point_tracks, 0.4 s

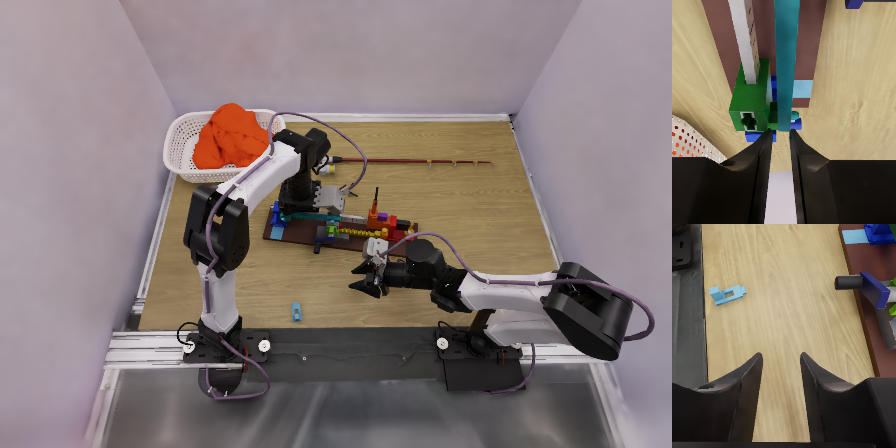R 43 131 894, -93 -1 35, 19 -85 48, 32. L -122 -37 966, -2 50 86, -13 86 -50, 16. Camera 938, 1 -49 -87
0: (403.6, 281.4, 0.852)
1: (352.1, 288.2, 0.882)
2: (355.8, 268.3, 0.907)
10: (284.4, 182.2, 0.863)
11: (287.9, 215.6, 0.957)
12: (290.5, 204.2, 0.975)

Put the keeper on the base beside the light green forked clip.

0: (403.6, 281.3, 0.852)
1: (352.1, 287.9, 0.882)
2: (355.8, 268.0, 0.907)
10: (296.7, 185.8, 0.792)
11: (296.7, 217.0, 0.894)
12: (297.0, 204.1, 0.908)
